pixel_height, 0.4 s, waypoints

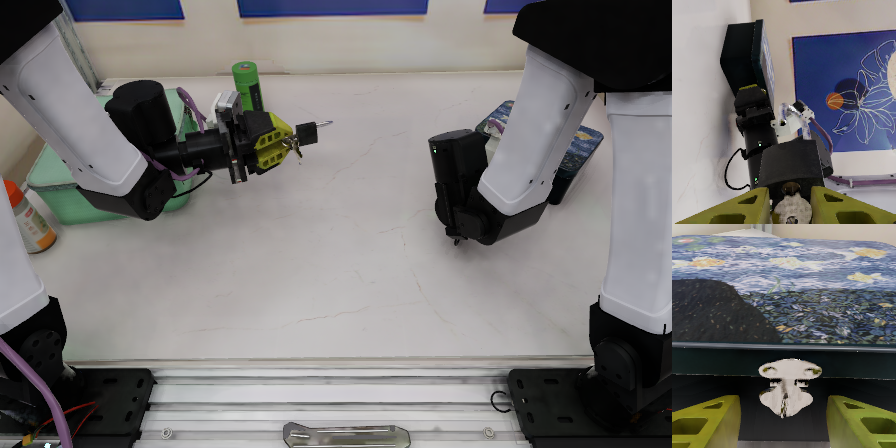R 279 432 511, 67 21 71, 73 -3 -68, 36. L -81 341 481, 95 4 31, 6 -100 -6, 16. Camera 477, -2 74 67, 100 3 0

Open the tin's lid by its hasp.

R511168045500500500464 L286137136500500500484
